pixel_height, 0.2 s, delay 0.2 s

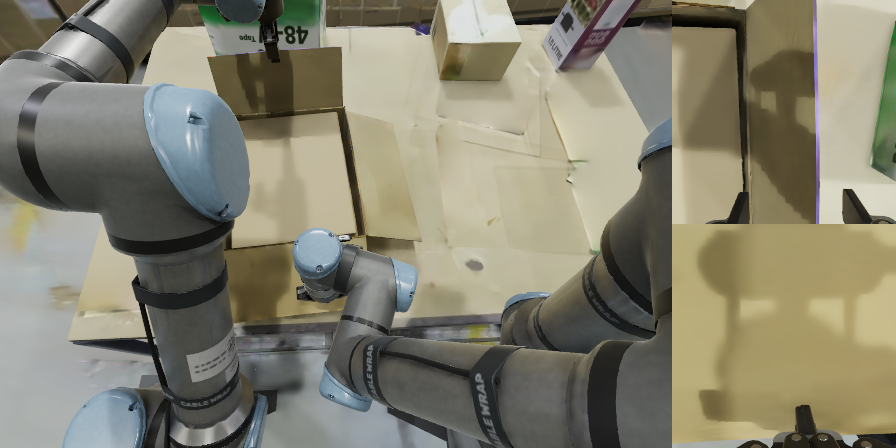R -13 776 187, 4 100 1, 99 -4 11, 0. L -146 541 741, -2 97 24, -12 -24 96, 64. Camera 900, 1 90 44, 100 -1 0

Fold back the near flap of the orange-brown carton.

R327298121501500499501 L276048358500500500500
